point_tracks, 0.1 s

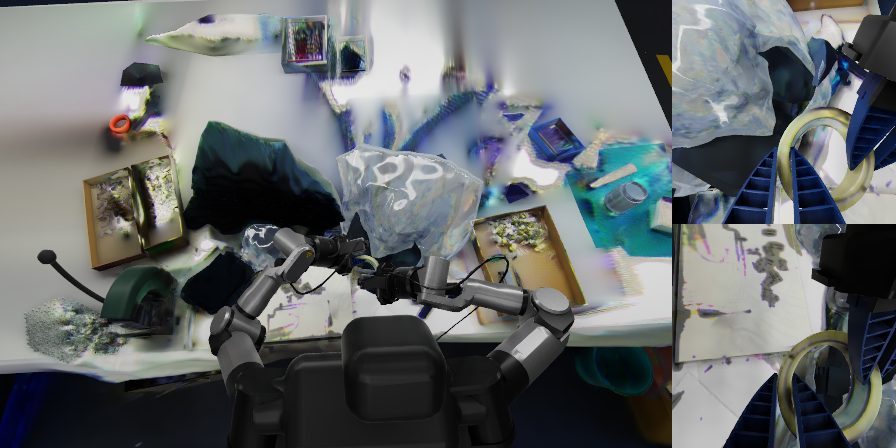R 97 188 1216, -55 13 82, 3 -98 17, 14. L 81 109 1228, 71 16 69, 15 92 -36, 12. Camera 1328, -1 -36 -93
0: (392.2, 283.3, 1.117)
1: (366.6, 288.6, 1.213)
2: (366.8, 277.9, 1.218)
10: (334.7, 253.9, 1.146)
11: (362.0, 262.7, 1.223)
12: (360.3, 253.1, 1.234)

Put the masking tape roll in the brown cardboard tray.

0: (392.2, 283.3, 1.117)
1: (366.6, 286.5, 1.214)
2: (366.7, 280.1, 1.217)
10: (334.7, 253.9, 1.146)
11: (361.7, 260.8, 1.225)
12: (360.7, 254.9, 1.232)
